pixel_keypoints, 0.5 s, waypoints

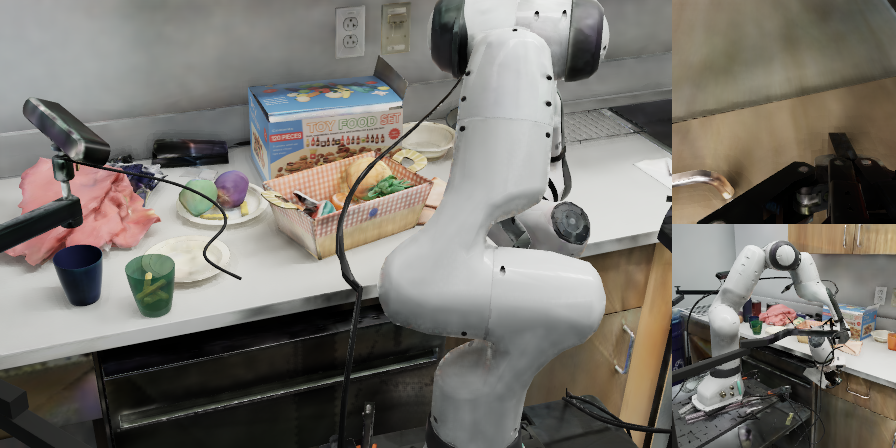R 293 168 1622, -18 50 84, -98 -2 -19, 0. Camera 1016, 0 -87 -49

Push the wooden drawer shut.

R679592503663634503651634503
